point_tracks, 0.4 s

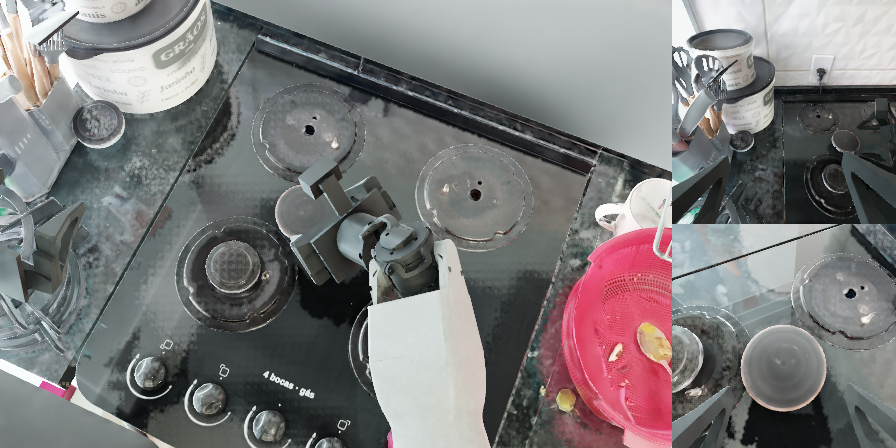R -15 -5 1033, -47 -22 86, 75 -62 25, 89. L -290 -26 779, 38 -64 66, 91 38 -15, 89. Camera 1013, 0 -38 -93
0: (371.4, 242.5, 0.930)
1: (291.6, 246.8, 1.020)
2: (355.5, 194.3, 1.047)
10: (-52.2, 283.0, 0.699)
11: (83.9, 218.0, 0.771)
12: (-13.1, 175.7, 0.787)

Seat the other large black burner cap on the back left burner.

0: (359.2, 241.4, 0.958)
1: (282.2, 246.3, 1.047)
2: (345.6, 195.0, 1.075)
10: (-52.4, 282.9, 0.699)
11: (83.6, 217.9, 0.771)
12: (-13.2, 175.6, 0.787)
